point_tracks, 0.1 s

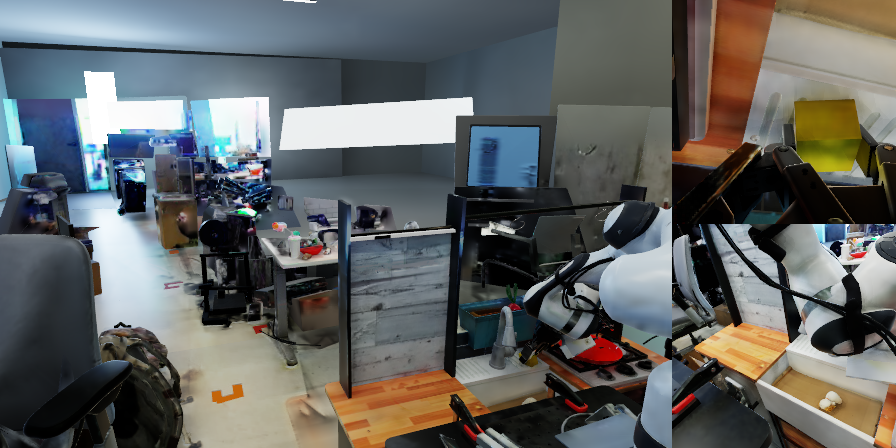R 622 435 1364, -25 79 56, -83 13 -55, 45. Camera 747, 0 -97 -23
0: (547.5, 334.2, 1.296)
1: (533.4, 354.8, 1.381)
2: (521.8, 360.9, 1.346)

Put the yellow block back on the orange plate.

0: (548.5, 334.2, 1.293)
1: (530.4, 356.5, 1.368)
2: (526.1, 358.8, 1.354)
